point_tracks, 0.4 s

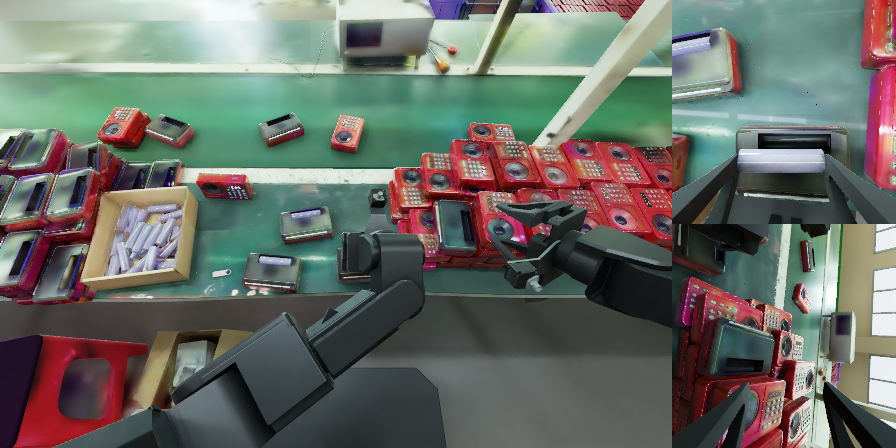R 261 1 470, -48 -37 79, -10 -88 -47, 57. L 57 53 588, -15 6 99, 99 1 15, 65. Base. Camera 605, 0 -50 -86
0: (590.2, 260.1, 0.375)
1: (498.0, 245.1, 0.488)
2: (506.1, 202.0, 0.451)
10: (383.6, 252.8, 0.470)
11: (385.4, 250.7, 0.595)
12: (343.6, 250.7, 0.582)
base: (0.000, 0.000, 0.000)

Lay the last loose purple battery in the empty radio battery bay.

0: (590.2, 260.2, 0.375)
1: (498.0, 245.3, 0.488)
2: (506.0, 202.0, 0.451)
10: (383.7, 252.6, 0.472)
11: (375.4, 250.7, 0.593)
12: (354.0, 250.8, 0.586)
